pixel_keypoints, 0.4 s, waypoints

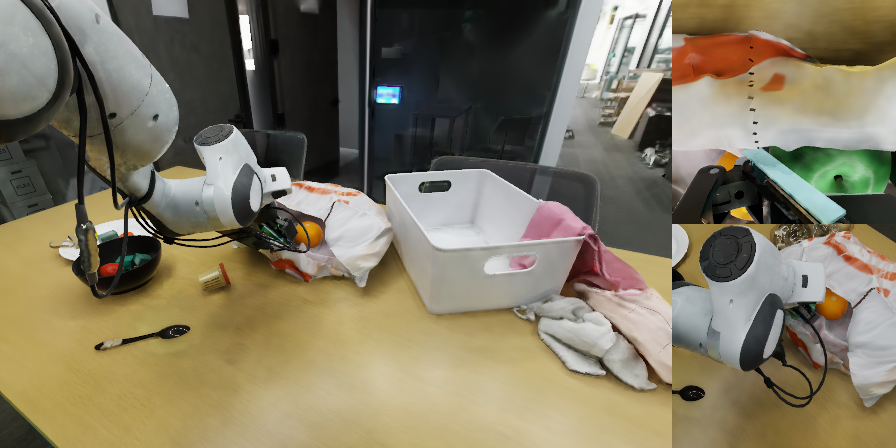R -147 31 836, 17 52 83, -86 -34 39, 77. Camera 455, -3 -89 -46

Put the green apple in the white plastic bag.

R426477512461527508427505513
